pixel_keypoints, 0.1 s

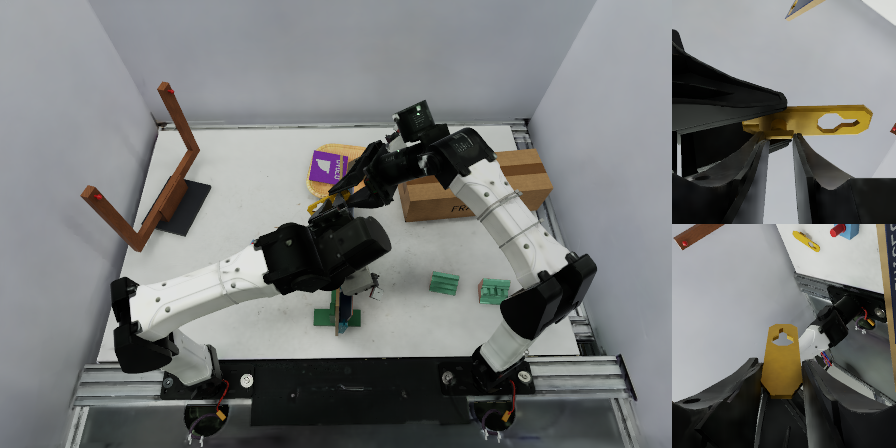R 11 -55 765, -76 20 61, 53 73 42, 26. L 1 -35 745, 16 -40 90, -85 40 33, 19. Camera 959, -2 -51 -86

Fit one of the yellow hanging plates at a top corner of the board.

R561429499504448506509461492 L476529445483488451493481460
